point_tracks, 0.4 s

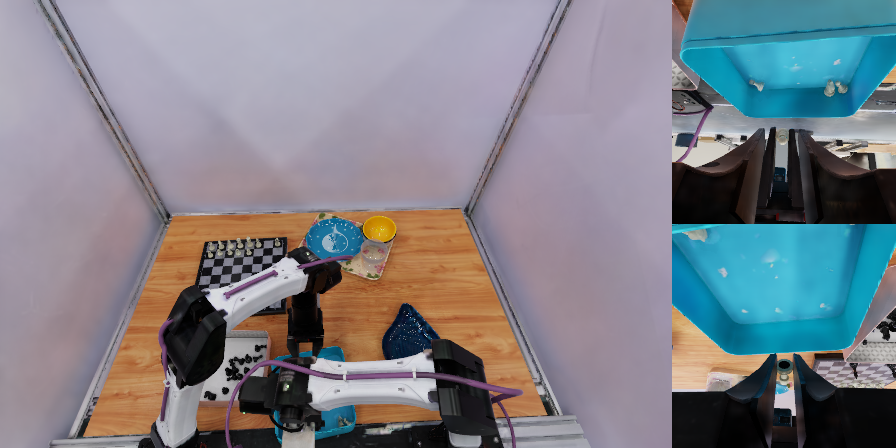R -67 359 713, -1 53 85, -100 3 -2, 15. L -71 313 743, -2 89 45, 100 -1 6, 30. Camera 886, 1 -67 -74
0: (301.3, 379.0, 0.611)
1: (313.7, 384.9, 0.713)
2: (298.2, 385.5, 0.712)
10: (304.1, 319.8, 0.689)
11: (316.4, 358.4, 0.744)
12: (294.8, 359.3, 0.741)

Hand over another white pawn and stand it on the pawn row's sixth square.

0: (301.2, 379.2, 0.611)
1: (312.3, 385.1, 0.713)
2: (299.5, 385.6, 0.712)
10: (304.0, 327.2, 0.678)
11: (317.3, 364.8, 0.736)
12: (295.7, 365.8, 0.734)
